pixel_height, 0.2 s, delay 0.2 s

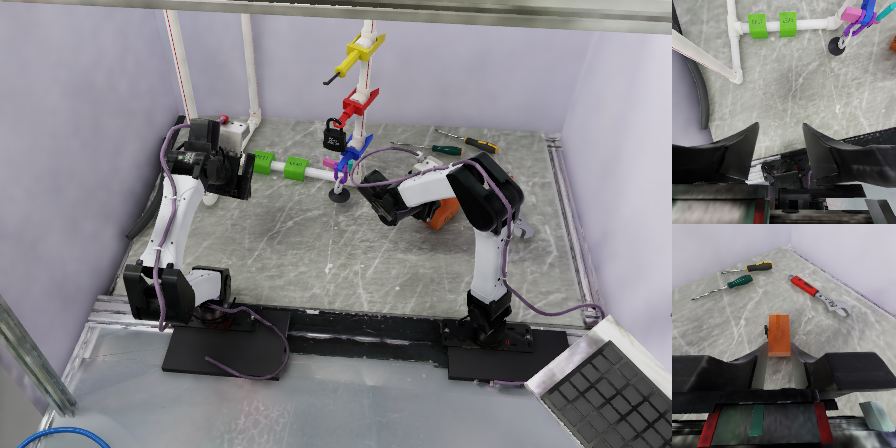R 229 1057 1051, 66 26 70, 73 -1 -68, 35. L -237 934 966, 22 69 69, 95 1 -31, 69. Camera 1165, -1 74 68, 100 1 0

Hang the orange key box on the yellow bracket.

R433200099499500500499 L233188232500500500500
